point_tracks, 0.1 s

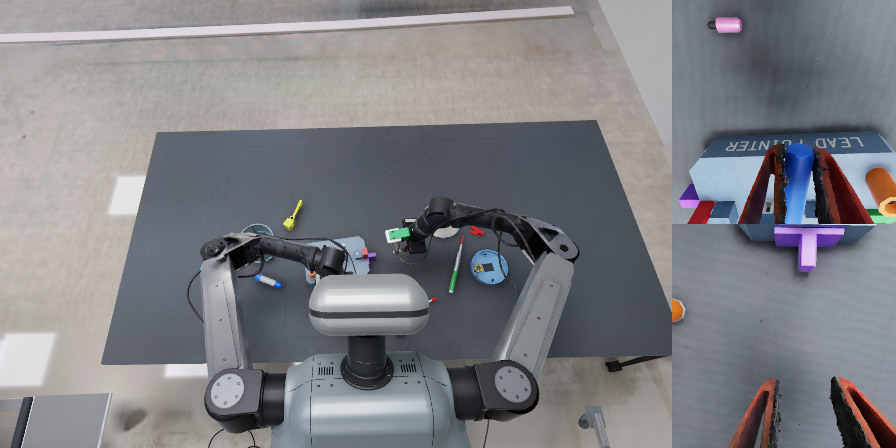R 211 66 1133, -24 41 88, -13 -91 39, 23. L 3 191 1096, 7 42 90, -100 6 5, 14. Camera 1189, -2 -40 -92
0: (420.6, 230.0, 1.028)
1: (404.9, 251.7, 1.125)
2: (402.1, 238.8, 1.142)
10: (334.0, 275.8, 0.987)
11: (331.5, 287.6, 1.097)
12: (342.6, 287.0, 1.095)

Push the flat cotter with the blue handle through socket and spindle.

0: (420.6, 229.9, 1.028)
1: (404.9, 251.8, 1.125)
2: (402.0, 238.7, 1.142)
10: (340.0, 275.6, 0.995)
11: (338.8, 287.9, 1.103)
12: (345.4, 287.4, 1.102)
